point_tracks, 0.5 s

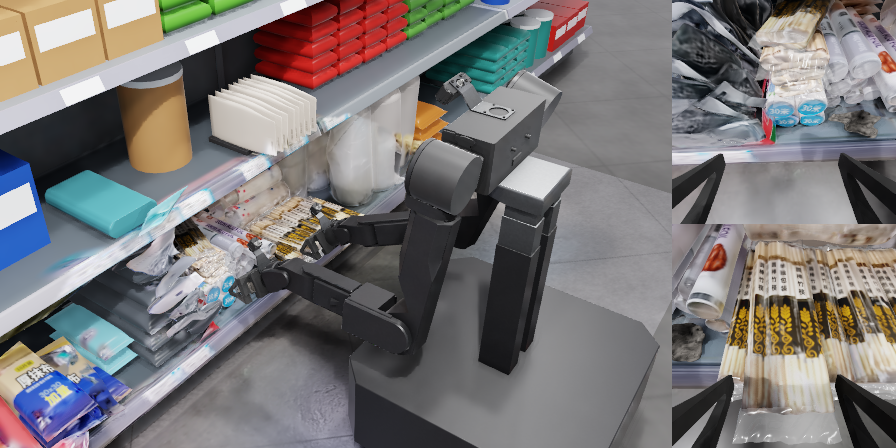R -68 57 2100, -64 26 73, 58 -46 67, 88. L -228 150 1828, -72 20 67, 58 -35 73, 99. Base. Camera 1325, 0 -83 -56
0: (339.2, 233.5, 2.013)
1: (301.5, 252.6, 2.064)
2: (323.8, 235.0, 2.137)
10: (277.6, 276.1, 1.748)
11: (261.7, 273.8, 1.872)
12: (230.0, 293.1, 1.784)
base: (0.000, 0.000, 0.000)

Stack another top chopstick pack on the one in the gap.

0: (339.1, 234.3, 2.016)
1: (301.8, 253.7, 2.068)
2: (324.0, 235.9, 2.140)
